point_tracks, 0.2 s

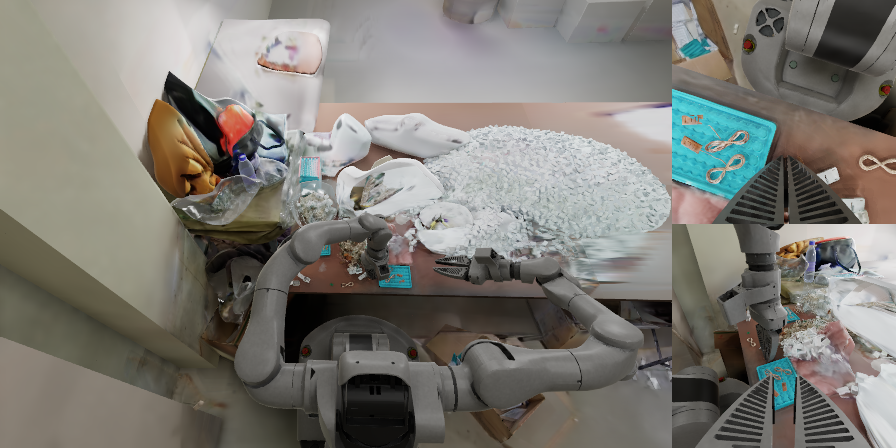R 366 149 1248, -79 1 62, 39 -76 51, 23. L 150 210 1407, 3 57 82, -96 24 -13, 1. Camera 1296, -3 -57 -82
0: (473.2, 267.9, 1.174)
1: (437.1, 270.8, 1.237)
2: (440.0, 260.8, 1.259)
10: (375.1, 261.9, 1.308)
11: (370.9, 276.9, 1.406)
12: (375.8, 275.5, 1.408)

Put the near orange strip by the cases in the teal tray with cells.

0: (473.2, 267.8, 1.174)
1: (437.0, 271.0, 1.236)
2: (440.0, 260.6, 1.259)
10: (374.6, 262.4, 1.309)
11: (370.5, 277.4, 1.406)
12: (375.2, 276.0, 1.409)
